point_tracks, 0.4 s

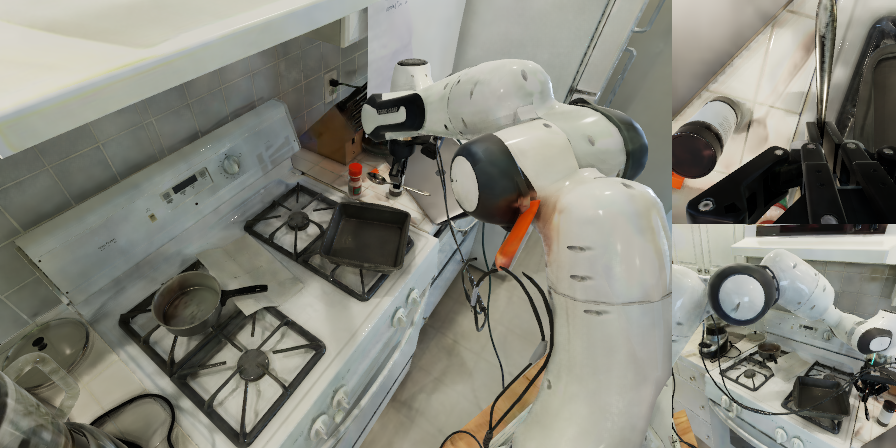R 177 -116 1043, 3 70 71, -39 66 -64, 6. Camera 786, -1 -71 -71
0: (401.8, 148.2, 0.958)
1: (398.8, 181.0, 1.052)
2: (396.3, 186.4, 1.035)

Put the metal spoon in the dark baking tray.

0: (390.6, 160.8, 0.902)
1: (386.0, 195.1, 0.994)
2: (386.7, 199.9, 0.980)
